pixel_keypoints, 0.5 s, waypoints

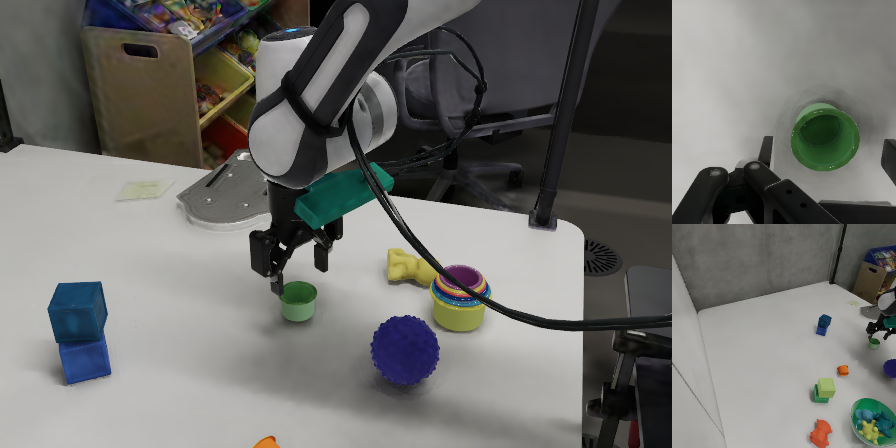R -49 77 998, 1 85 52, -72 37 -59, 78. Camera 646, 0 -85 -52

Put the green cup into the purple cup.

R460496515489583516434629513
